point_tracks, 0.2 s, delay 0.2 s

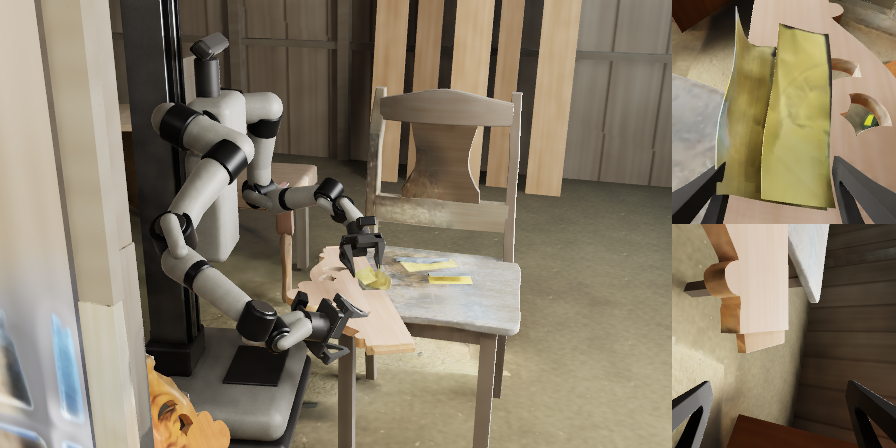R 36 222 1573, 75 19 64, 43 -87 -24, 86. L 76 117 1874, 16 84 -52, -98 7 -20, 63. Camera 827, 0 -94 -34
0: (308.7, 325.5, 1.497)
1: (342.5, 352.9, 1.586)
2: (364.6, 310.1, 1.560)
10: (358.0, 230.6, 1.937)
11: (350.3, 272.9, 1.866)
12: (383.0, 270.2, 1.883)

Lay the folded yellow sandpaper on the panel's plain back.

0: (308.6, 325.5, 1.497)
1: (342.4, 353.0, 1.586)
2: (364.6, 310.1, 1.560)
10: (356.8, 235.5, 1.923)
11: (351.3, 279.6, 1.858)
12: (381.4, 276.3, 1.874)
